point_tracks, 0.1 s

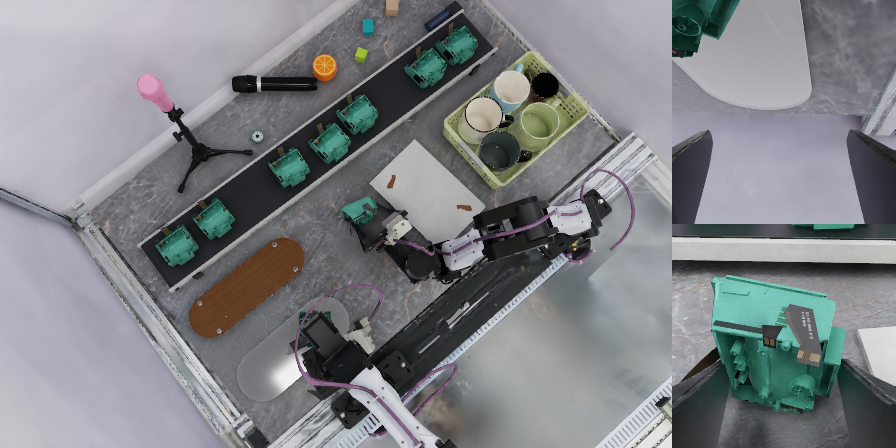R 72 -19 1383, -64 -75 19, 77 -63 13, 68. L -71 314 1283, -31 25 92, 50 86 -7, 82. Camera 1402, 0 -19 -98
0: (400.5, 254.6, 1.360)
1: (352.3, 227.6, 1.377)
2: (381.0, 204.1, 1.389)
10: (319.3, 366.9, 1.173)
11: (315.1, 389.6, 1.280)
12: (291.8, 348.0, 1.287)

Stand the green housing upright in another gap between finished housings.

0: (401.6, 242.8, 1.300)
1: (359.5, 207.2, 1.329)
2: (383.4, 194.1, 1.347)
10: (319.3, 366.9, 1.173)
11: (315.2, 389.6, 1.280)
12: (291.7, 347.9, 1.287)
